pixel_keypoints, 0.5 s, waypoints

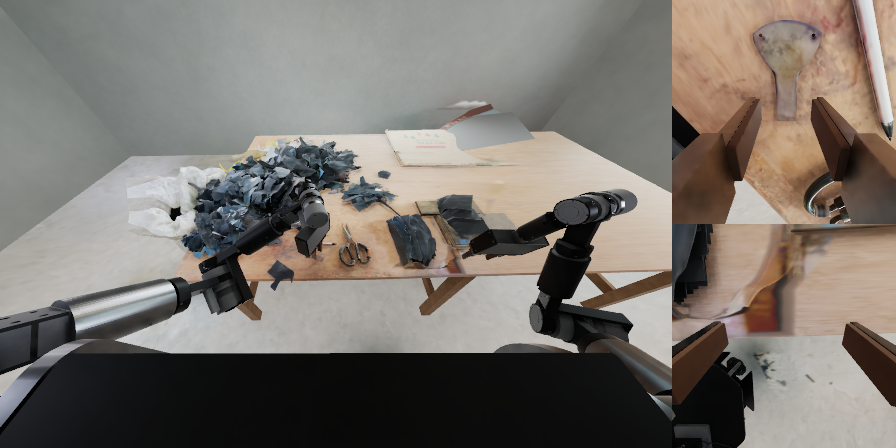R 481 110 641, -1 46 89, 100 2 0, 74. L -74 111 728, 0 67 75, 48 -66 58, 32. Base. Camera 656, 0 -67 -75

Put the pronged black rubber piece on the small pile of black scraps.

R668528500 L468517495477536499467555490 B500500499
